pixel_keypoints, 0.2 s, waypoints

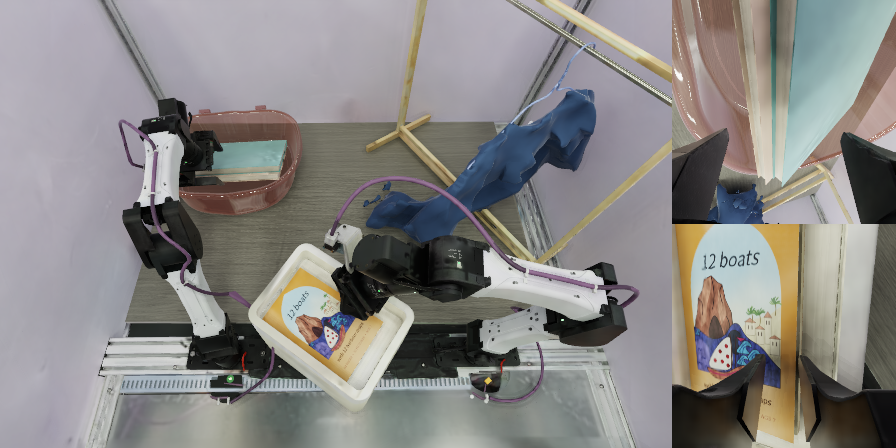R 24 148 700, -63 24 74, 55 -54 64, 30. L -322 -157 995, -1 15 99, -9 -98 15, 89. Camera 956, -2 -49 -87

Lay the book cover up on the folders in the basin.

R560605491502633470513614475 L367391501381388501383441501
